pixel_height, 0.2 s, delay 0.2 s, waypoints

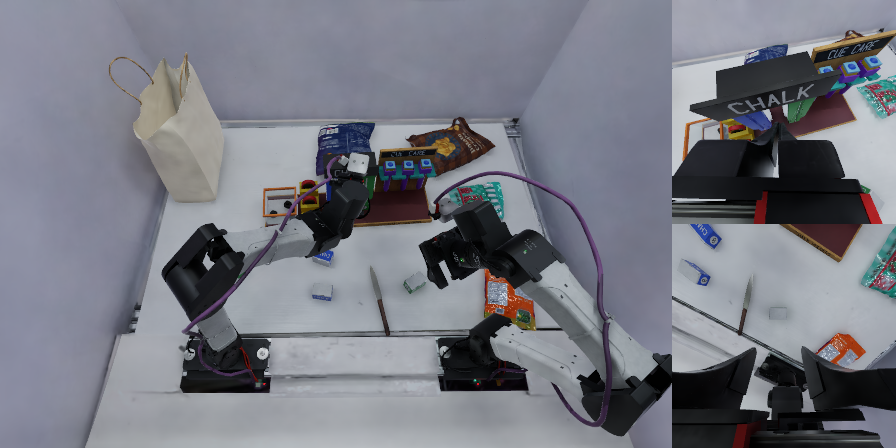R 236 769 327, -29 86 42, 85 4 52, 71. L 34 779 539, 18 34 92, 98 1 -19, 0. Camera 954, 0 87 49, 100 0 0

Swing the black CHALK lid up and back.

R440262186502499501499 L351191175500499500500
